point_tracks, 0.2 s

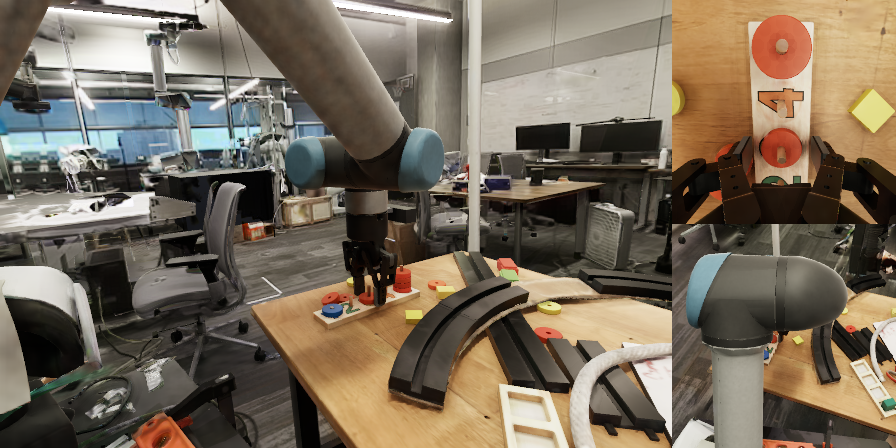R 62 128 660, 5 98 21, 53 15 -83, 53. Camera 302, -5 -97 -22
0: (367.2, 230.1, 0.635)
1: (357.7, 286.4, 0.690)
2: (381.5, 298.7, 0.629)

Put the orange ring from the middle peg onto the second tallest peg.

0: (366.9, 228.5, 0.635)
1: (357.6, 284.8, 0.691)
2: (381.4, 297.0, 0.629)
